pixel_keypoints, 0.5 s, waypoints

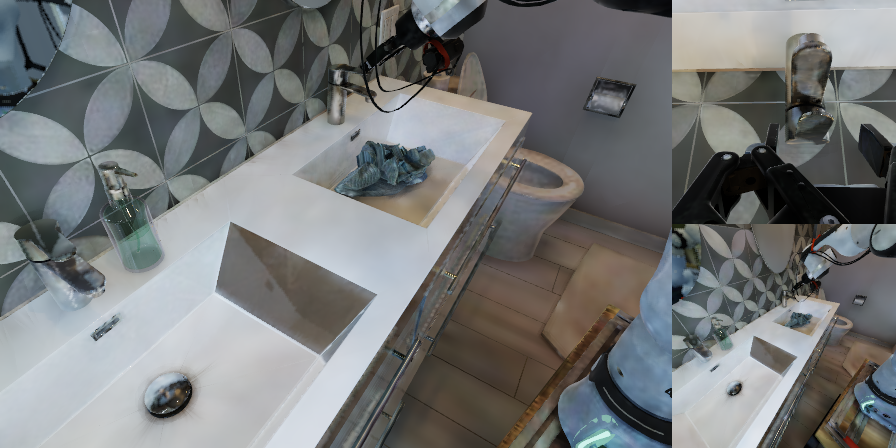R 86 -378 967, -59 26 77, -58 53 -62, 61. Camera 518, 1 -76 -65

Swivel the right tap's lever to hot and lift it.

R559232534534269533516285530
